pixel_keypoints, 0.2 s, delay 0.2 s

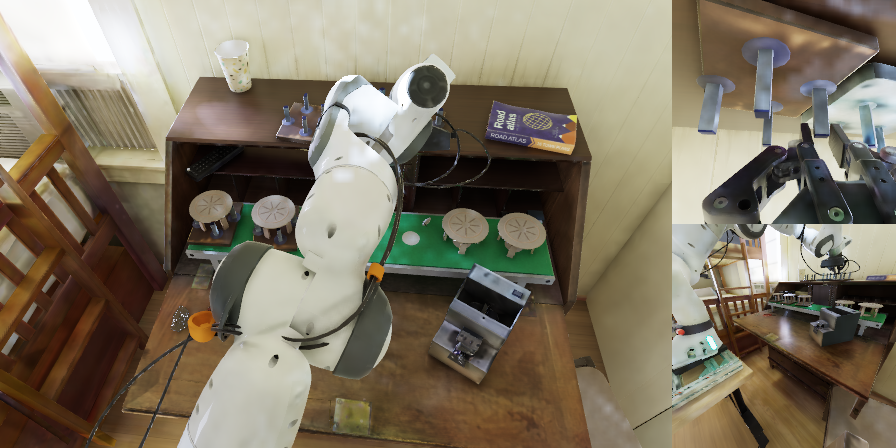R 153 -273 1041, 3 -16 99, -100 4 3, 22. Camera 947, -4 -63 -77

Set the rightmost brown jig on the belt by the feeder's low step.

R575311449578324457555320455
